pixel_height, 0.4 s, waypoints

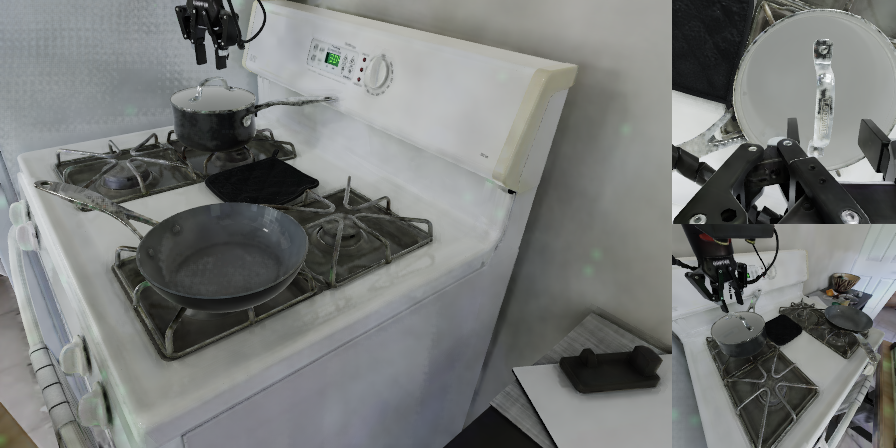R -232 216 922, 1 100 1, -84 0 54, 49. Camera 412, 2 53 85, 100 -5 0

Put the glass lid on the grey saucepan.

R205031250498499502499
